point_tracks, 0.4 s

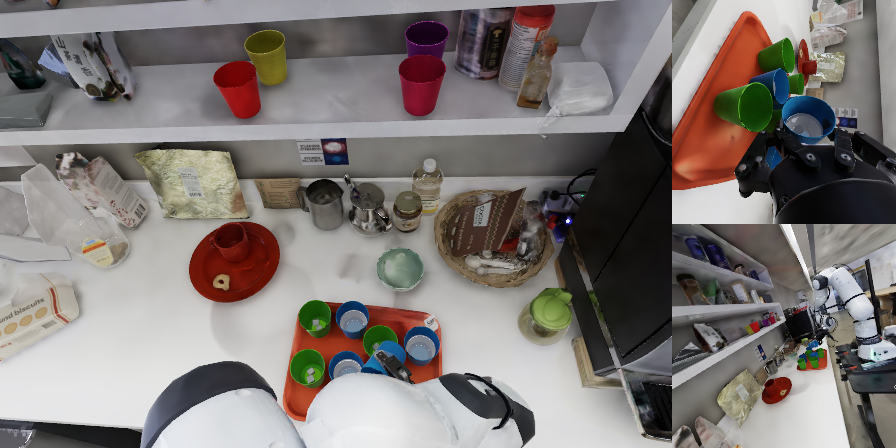R 96 289 860, -45 -35 82, -25 -83 -49, 68. Camera 1029, -11 -56 -82
0: (419.7, 408.3, 0.761)
1: (387.7, 380.8, 0.881)
2: (379.0, 351.7, 0.838)

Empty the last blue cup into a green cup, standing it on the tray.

0: (412.2, 416.0, 0.764)
1: (385.8, 372.0, 0.874)
2: (368.7, 369.9, 0.847)
